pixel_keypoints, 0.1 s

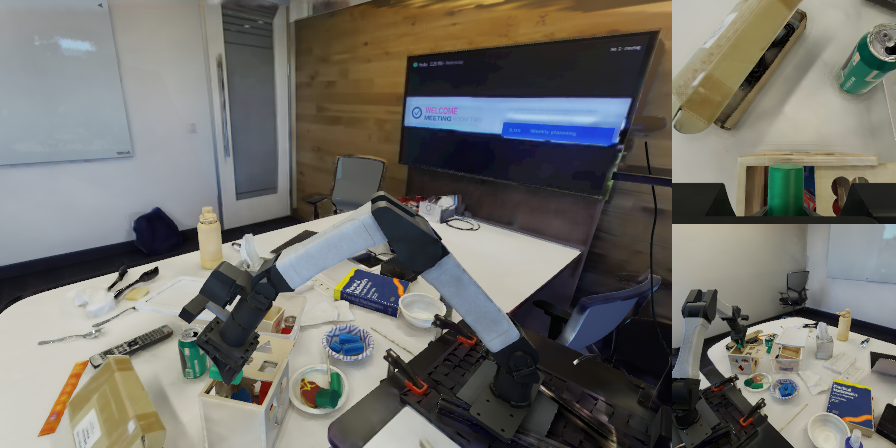R -208 304 656, -55 75 37, 20 -31 93, 27. Camera 678, 4 -94 -34

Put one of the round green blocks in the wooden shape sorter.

R425685517394751522404728512
